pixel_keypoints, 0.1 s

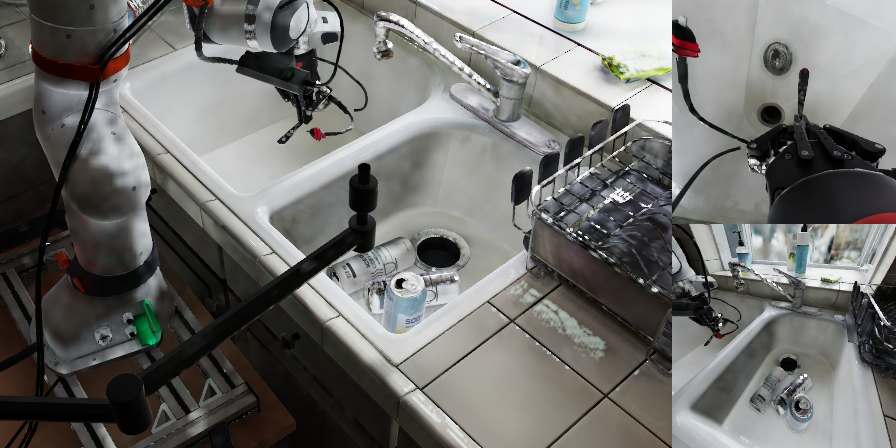R -59 -211 1494, 9 67 73, -83 -36 43, 8. Camera 832, 0 -72 -70

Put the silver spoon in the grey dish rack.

R470248425485335427476331426
